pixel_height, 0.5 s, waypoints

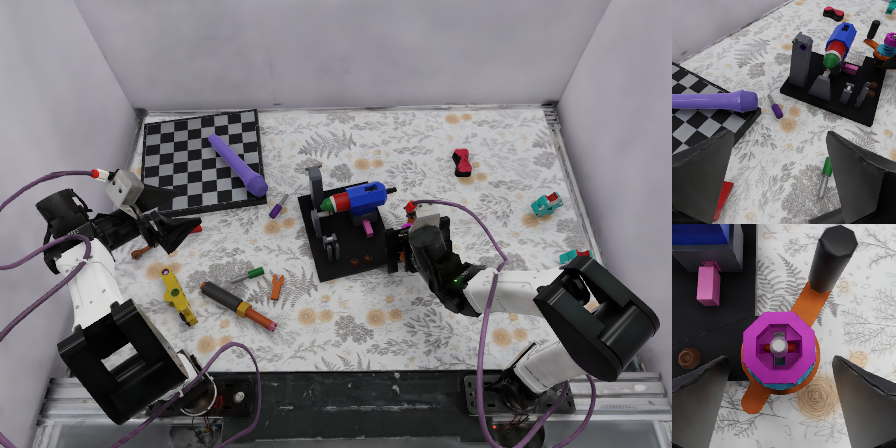R 140 904 489, -21 50 84, 97 0 24, 84. L -301 727 478, 75 9 65, 66 -1 -75, 79. Camera 963, -2 86 51, 100 2 0

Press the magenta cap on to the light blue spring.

R408245055500499501501 L183207235500500500500
